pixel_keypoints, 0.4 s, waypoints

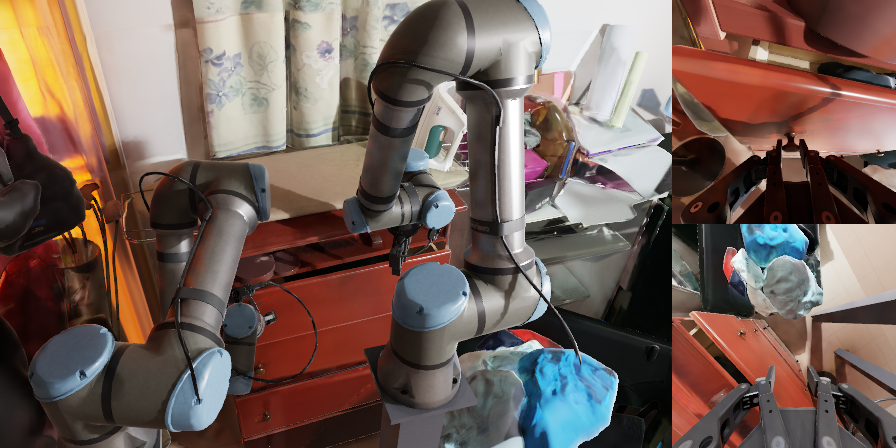R 160 104 1344, 0 80 60, -34 57 -75, 53. L -221 278 1450, -3 21 98, 92 -37 11, 29. Camera 817, 0 -80 -61

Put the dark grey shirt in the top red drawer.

R566505500566547502559576498 L412642511421642509414646511
